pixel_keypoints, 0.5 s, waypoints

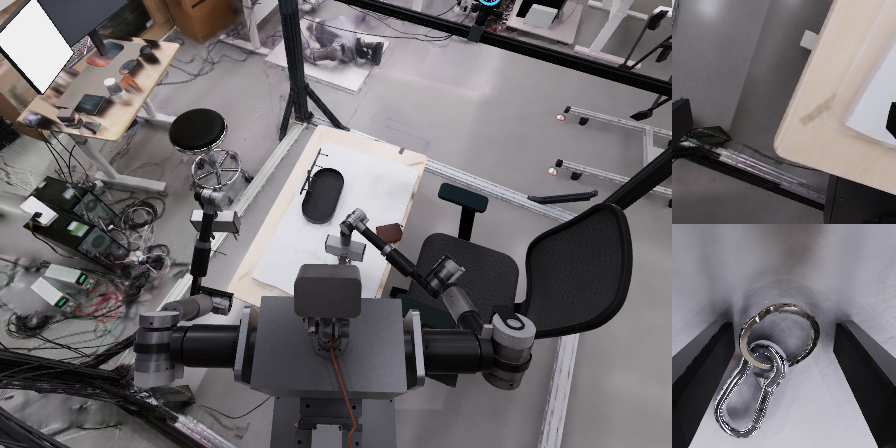R 37 152 1506, 1 47 88, -96 -25 14, 39. L -427 51 1382, -1 50 87, 100 2 0, 82. Camera 1408, -1 -48 -88

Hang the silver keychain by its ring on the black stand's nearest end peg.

R509536501515557502503552500 L380495499
